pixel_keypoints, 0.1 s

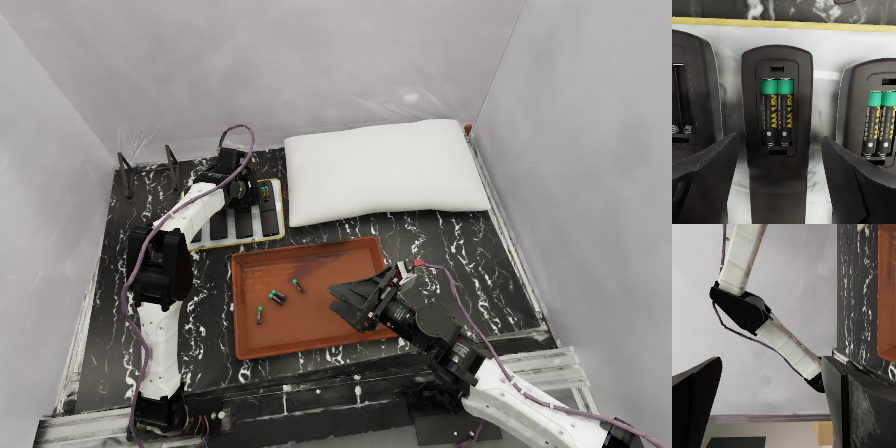R 3 139 720, -80 -50 34, 2 53 85, 82. L -274 -65 1082, -11 -7 99, 98 -17 10, 65. Camera 917, -1 -52 -85

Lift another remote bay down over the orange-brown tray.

R554662500501591496502622503 L400468500419464499394469501
